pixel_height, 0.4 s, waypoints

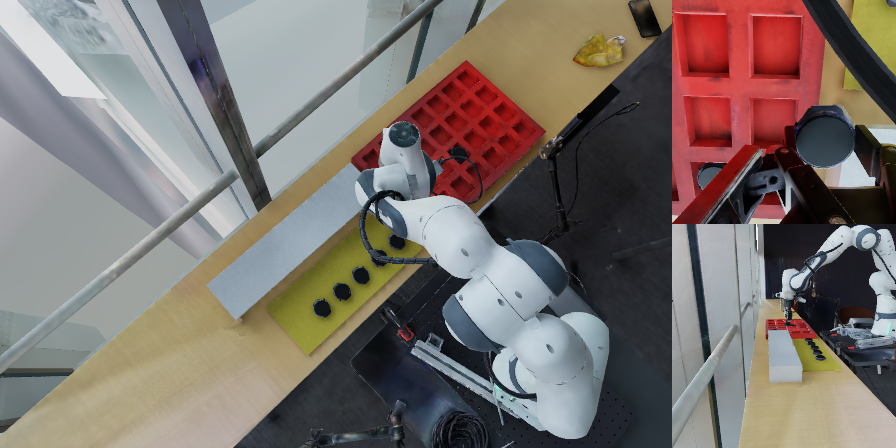R 164 1355 509, 2 100 2, -71 3 -70, 48. Camera 1466, 1 96 28, 100 -1 0

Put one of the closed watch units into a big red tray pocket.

R394173096497500502460
